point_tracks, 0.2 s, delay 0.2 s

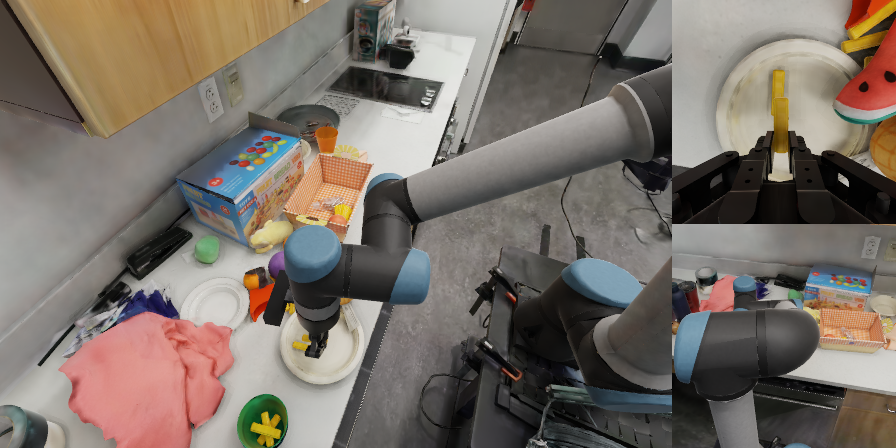R -28 227 628, 1 67 74, 18 -73 66, 13. Camera 685, 0 -67 -74
0: (318.4, 309.7, 0.539)
1: (320.0, 346.0, 0.617)
2: (323.5, 330.2, 0.639)

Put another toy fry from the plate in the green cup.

0: (257.3, 351.6, 0.401)
1: (279.1, 388.8, 0.481)
2: (283.3, 375.0, 0.495)
